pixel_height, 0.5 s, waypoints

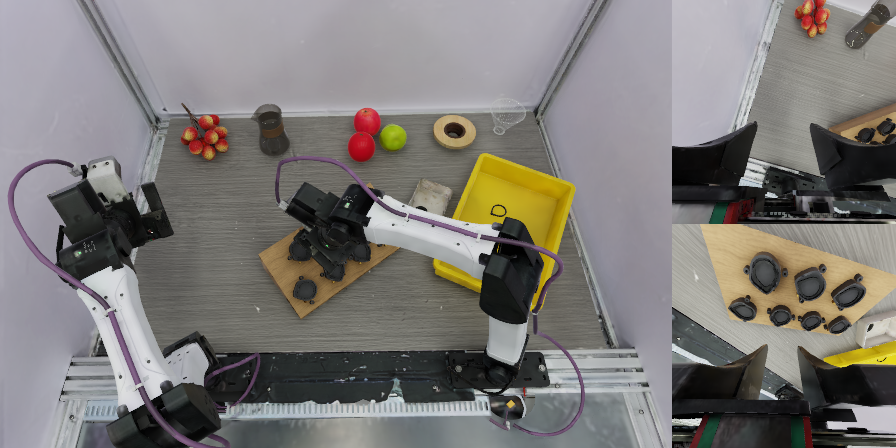R -15 800 387, -19 93 31, 66 -11 74, 49. L -395 698 404, -20 63 75, 95 -5 30, 84. Camera 951, -2 87 50, 100 2 0

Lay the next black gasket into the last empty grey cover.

R338253161502500503501 L139225253500501500500
